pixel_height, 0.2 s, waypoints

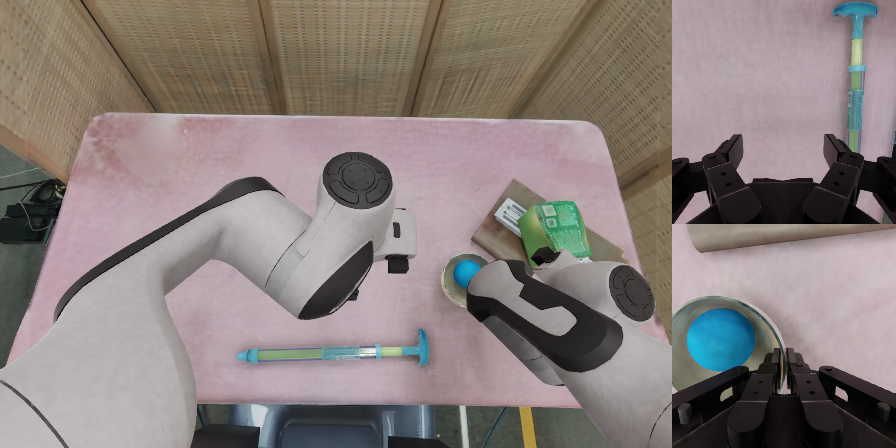R 318 781 130, -13 98 14, 68 19 -71, 5. L 22 655 169, 0 100 -1, -2 -1 -100, 71. Camera 856, 0 94 35, 100 0 0

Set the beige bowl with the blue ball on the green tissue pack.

R495298096500501500495 L348266201500500499501
